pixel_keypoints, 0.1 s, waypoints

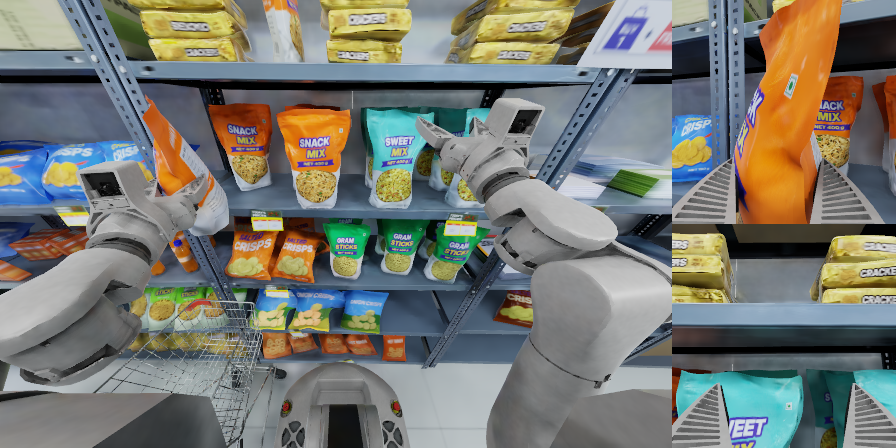R 259 -240 444, 1 -76 65, 100 1 -1, 119. L -350 -97 426, -31 -56 76, 95 -15 28, 78. Base. Camera 299, 0 -84 -54

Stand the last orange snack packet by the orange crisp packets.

R631387503578348501639349501 L330471512364433499334436523 B500500500
